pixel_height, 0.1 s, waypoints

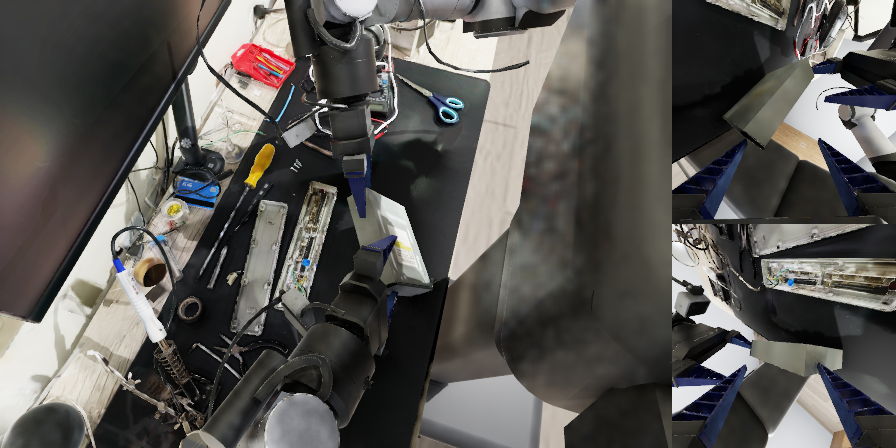R 45 534 290, 9 74 -66, 15 65 75, 103. L 81 528 172, 43 44 79, -9 -84 53, 103. Camera 690, 0 91 42, 100 0 0

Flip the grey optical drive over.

R358203173501496501500 L400264182509492492500
